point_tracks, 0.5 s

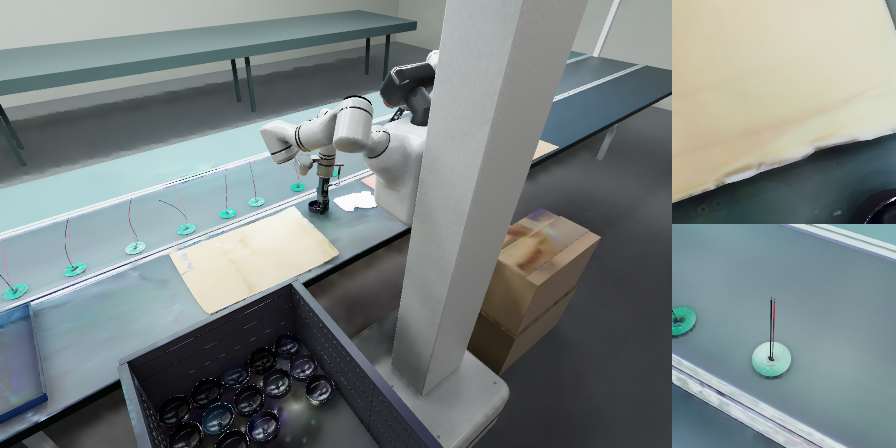R 188 -354 1461, -46 57 68, 40 -55 73, 13. L -52 -56 1319, -11 81 57, -28 -58 77, 25. Camera 790, 0 -80 -60
0: (401.9, 109.4, 1.379)
1: (382.9, 134.9, 1.449)
2: (385.5, 131.8, 1.473)
10: (324.5, 178.2, 1.250)
11: (319.7, 204.8, 1.336)
12: (322.9, 211.7, 1.302)

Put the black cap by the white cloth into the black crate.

0: (401.9, 109.3, 1.379)
1: (382.8, 134.9, 1.449)
2: (385.5, 131.7, 1.474)
10: (324.5, 180.5, 1.255)
11: (319.8, 206.9, 1.341)
12: (323.0, 214.0, 1.306)
